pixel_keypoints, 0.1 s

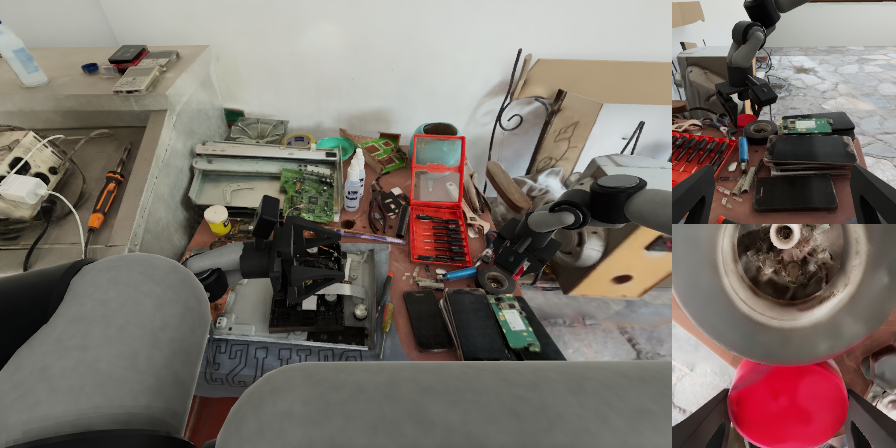R 389 90 669, 0 69 72, -67 -54 52, 55. L -1 48 454, 100 -4 6, 7 72 -69, 70. Base. Camera 556, 1 -69 -72

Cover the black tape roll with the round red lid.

R701502491689572495659544490 L419553500501587496498512503 B500500500
